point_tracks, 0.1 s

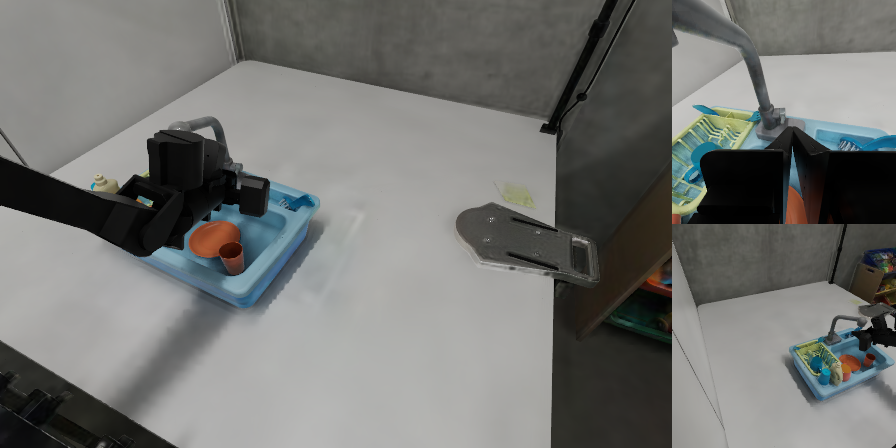R -195 -86 638, 10 -40 91, 98 20 -2, 0. Camera 576, 1 -70 -71
0: (196.7, 198.3, 0.528)
1: (221.7, 175.0, 0.638)
2: (232.6, 177.2, 0.638)

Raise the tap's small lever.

0: (205.5, 204.5, 0.576)
1: (224.8, 183.8, 0.688)
2: (235.4, 185.8, 0.688)
